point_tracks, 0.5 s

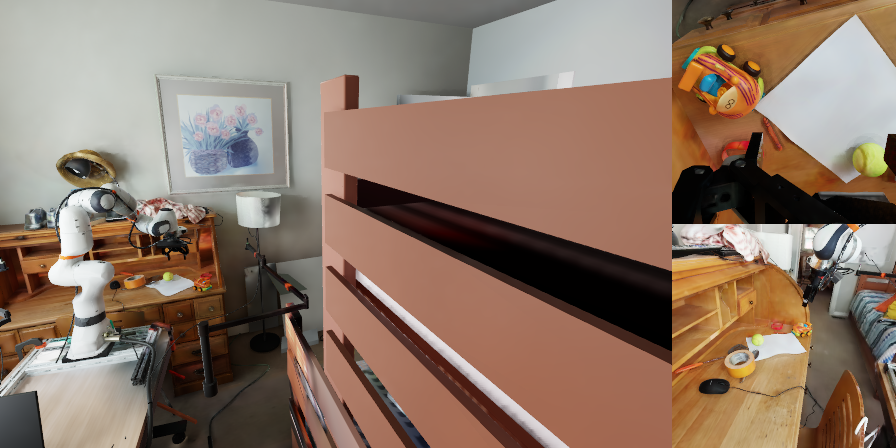R -974 220 2103, -3 88 47, -99 4 -13, 89. Camera 1016, 0 -96 -28
0: (173.8, 243.0, 2.048)
1: (186.8, 259.3, 2.110)
2: (168.2, 260.3, 2.096)

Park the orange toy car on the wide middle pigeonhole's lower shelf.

0: (171.9, 241.9, 2.042)
1: (186.3, 258.6, 2.088)
2: (170.7, 258.4, 2.110)
